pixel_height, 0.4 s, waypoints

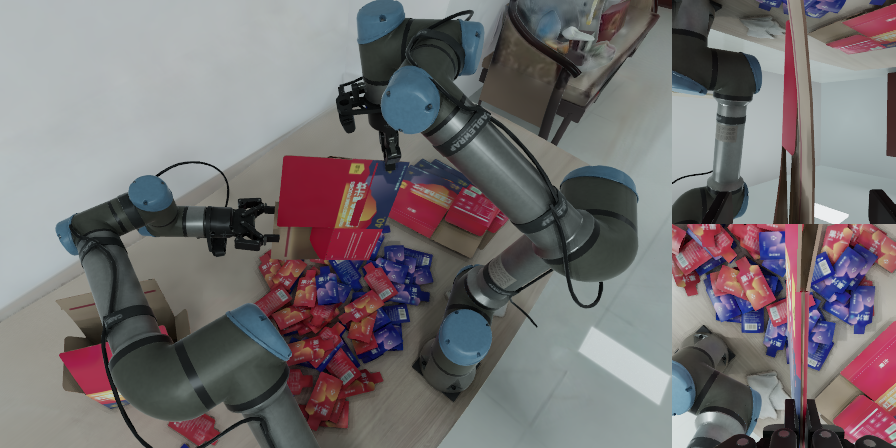R 116 576 626, 14 99 1, -9 1 100, 7. L -139 755 602, 98 17 10, -10 3 99, 88. Camera 1097, 0 78 62, 100 0 0

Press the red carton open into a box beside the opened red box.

R390164521500500500493 L296229320500500500501
